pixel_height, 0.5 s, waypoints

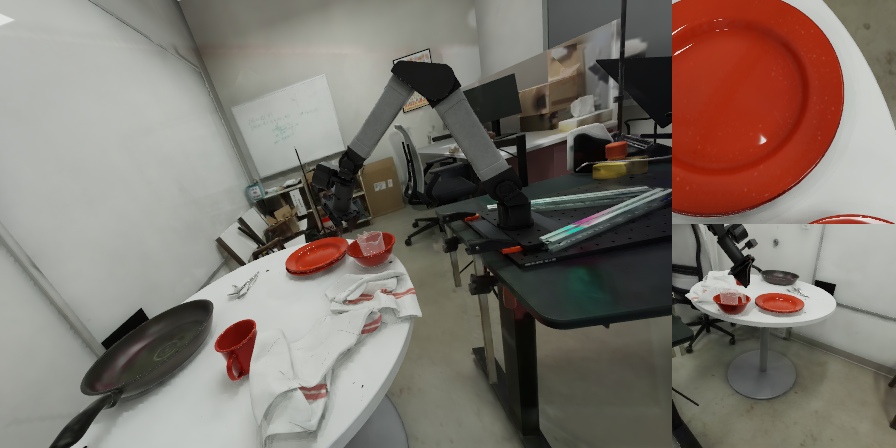R -53 272 735, -35 76 56, 86 3 50, 38. Camera 391, -10 30 95, 95 30 0

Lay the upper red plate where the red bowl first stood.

R345225119443492553499
